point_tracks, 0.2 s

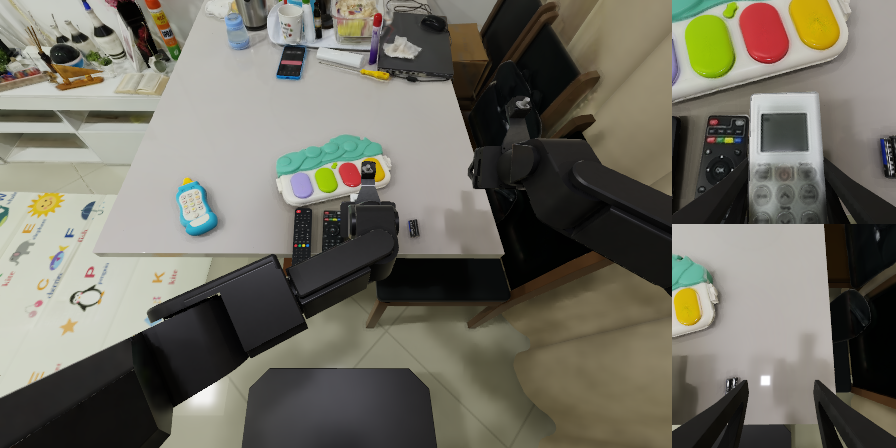R 279 -98 558, -1 -10 100, 100 1 1, 50. L 59 -15 642, 0 -9 100, 100 0 0, 52. Base. Camera 611, 1 -50 -87
0: (527.1, 165.4, 0.439)
1: (466.9, 171.4, 0.558)
2: (504.2, 171.8, 0.558)
10: (369.7, 221.2, 0.522)
11: (380.2, 216.8, 0.642)
12: (346.7, 216.9, 0.642)
base: (0.000, 0.000, 0.000)

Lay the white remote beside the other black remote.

0: (527.1, 165.4, 0.438)
1: (466.5, 171.4, 0.557)
2: (504.6, 171.8, 0.558)
10: (374.0, 229.0, 0.537)
11: (373.8, 223.3, 0.657)
12: (359.9, 223.2, 0.657)
